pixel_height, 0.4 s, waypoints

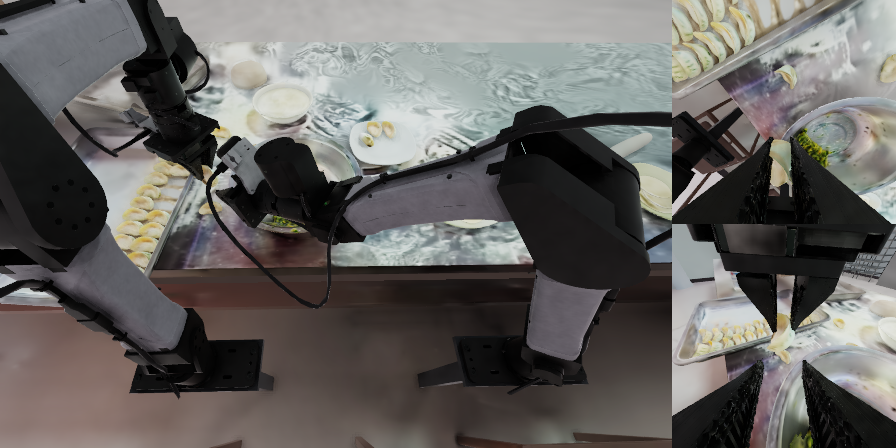R -191 392 332, -84 32 45, 47 0 88, 42. L -245 382 361, -2 100 -4, 47 4 88, 19. Camera 541, 1 84 54, 100 -1 0

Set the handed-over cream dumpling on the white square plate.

R216179165503499504501 L200171168504500498499
